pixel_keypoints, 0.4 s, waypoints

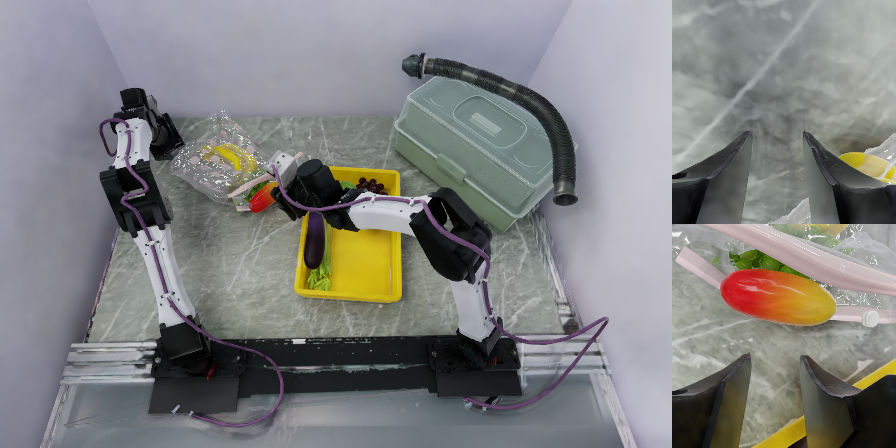R -128 -63 1017, -72 -21 67, 54 -77 34, 38. L -458 -208 1168, -2 -4 100, 88 -48 0, 40. Camera 942, 1 -51 -86

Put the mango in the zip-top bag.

R480478506440472500453452502 L325384500352385500331401500
